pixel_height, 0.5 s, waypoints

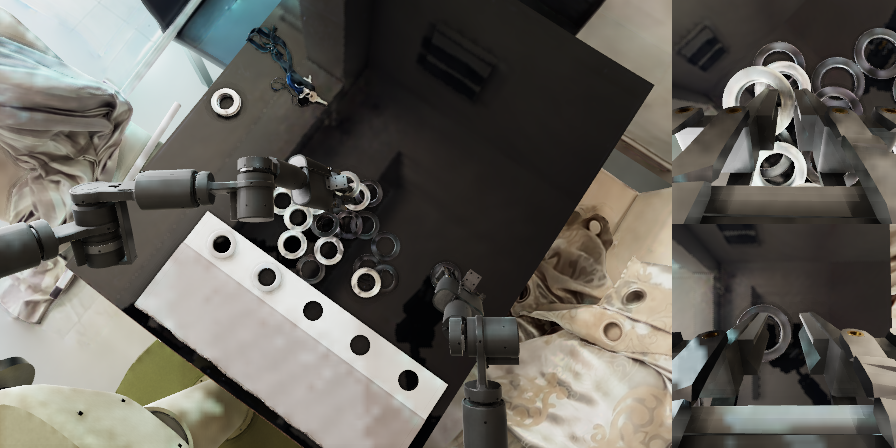R 268 1154 100, 24 91 33, 81 0 -59, 28. L 22 1151 291, 46 88 8, 15 0 -99, 14. Camera 1202, 0 98 19, 100 0 0

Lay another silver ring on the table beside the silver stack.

R460282048500500500503 L313166054493448504498
